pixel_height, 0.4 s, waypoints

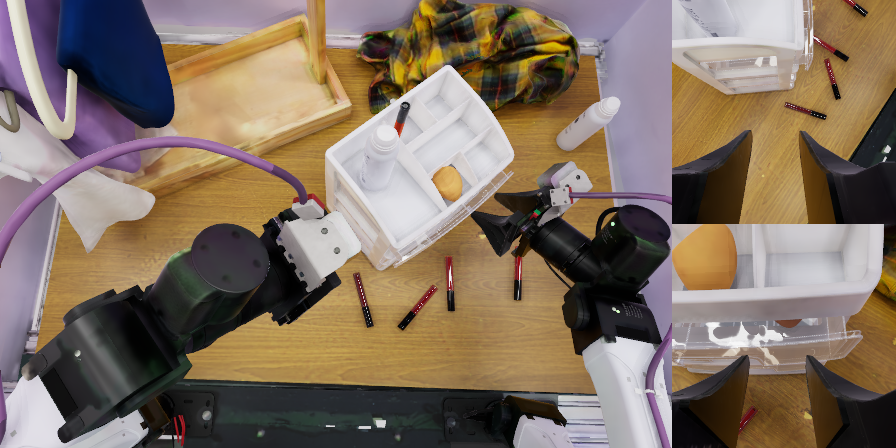R 246 642 191, -60 31 74, 78 4 62, 45. L -17 512 82, 69 58 44, 54 0 -84, 39. Camera 826, 1 97 24, 100 -1 0

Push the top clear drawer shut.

R482188192505503499501 L319260313499500501499
